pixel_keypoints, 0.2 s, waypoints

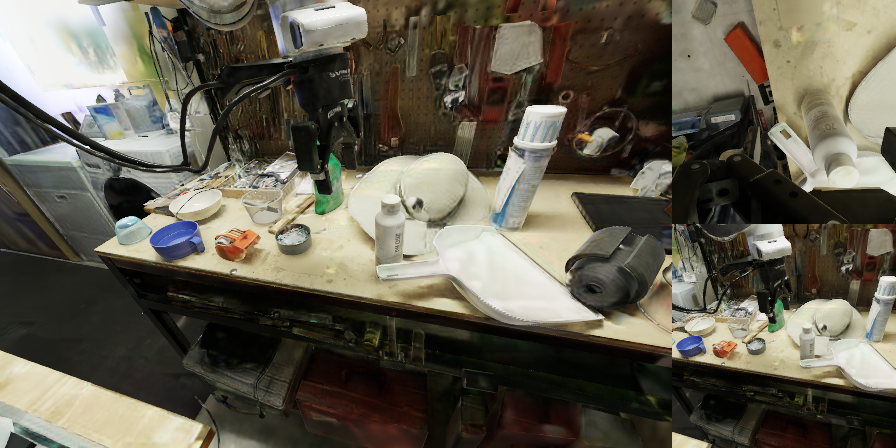R 6 -68 397, 17 83 54, 46 -55 70, 88. Camera 378, -8 -82 -56

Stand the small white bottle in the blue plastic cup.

R527307476520459473544416482
